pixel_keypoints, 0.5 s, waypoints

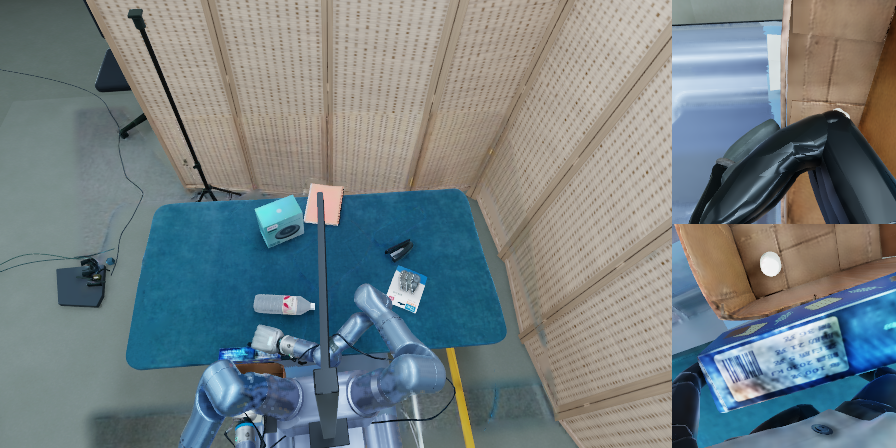R -230 426 1334, 0 51 86, -96 -23 14, 105, tips 10 68 137, 5 159 139, -8 82 87, -26 81 81, -40 82 67. L -289 602 1290, 11 52 85, -8 -85 53, 3, tips 11 104 97, 31 109 128, 33 87 88, 41 86 64, 54 83 52. Camera 1378, 1 -55 -84

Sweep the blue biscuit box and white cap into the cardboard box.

R426679491449699492415684492 L402763500414766498414773502t500500500
